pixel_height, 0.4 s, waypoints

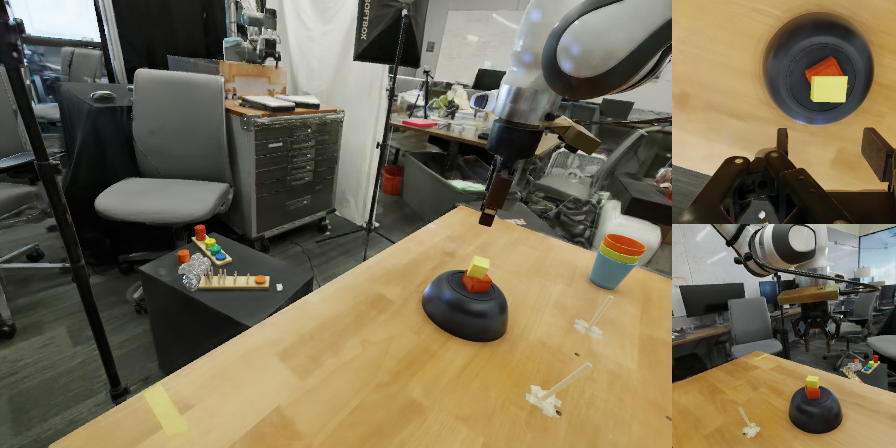R 297 228 541, 0 100 4, -41 4 -91, 56. Camera 440, 4 45 89, 100 -9 0

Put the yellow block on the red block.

R494219211494498501501
